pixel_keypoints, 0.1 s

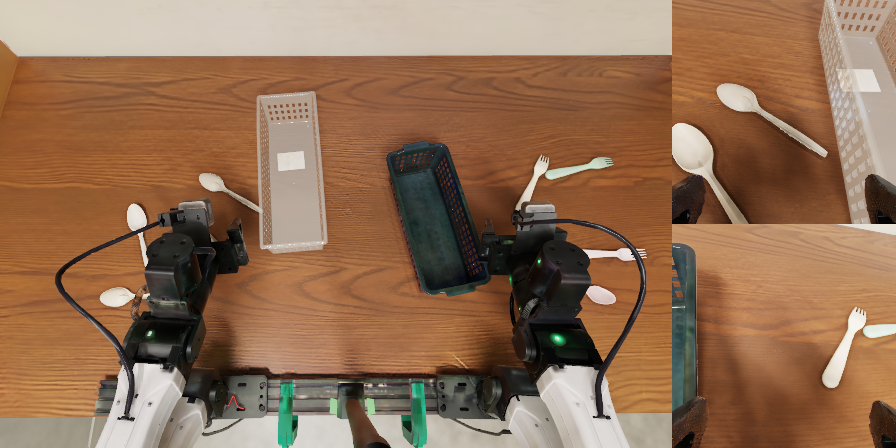R 310 1 688, 12 -66 74, 98 -1 -18, 79. L -210 3 688, 0 -62 78, 100 -7 -6, 78. Camera 786, 0 -33 -95

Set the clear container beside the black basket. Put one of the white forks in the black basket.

R704537490661473504717480505 L364537480411475495360482495
